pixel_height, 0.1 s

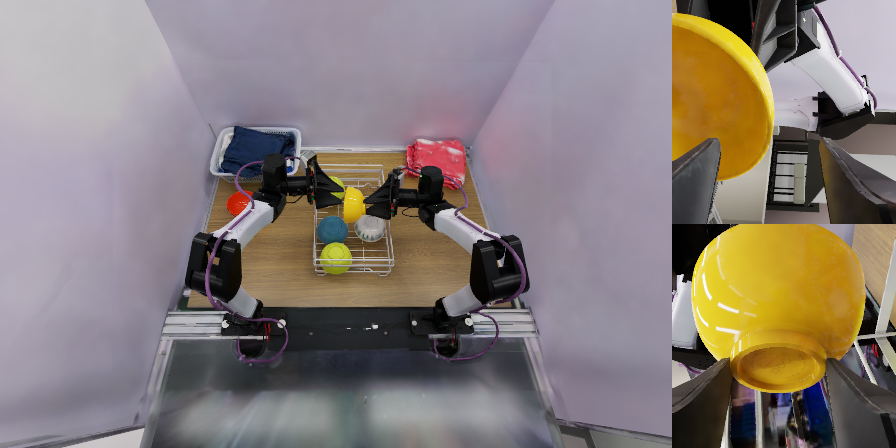R 104 704 468, -98 12 16, 12 99 -4, 52. L 13 655 474, 99 6 12, 6 -100 0, 56. Camera 952, 1 87 49, 100 -1 0

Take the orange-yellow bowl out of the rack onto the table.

R368204250502500500459 L345193296499500500501
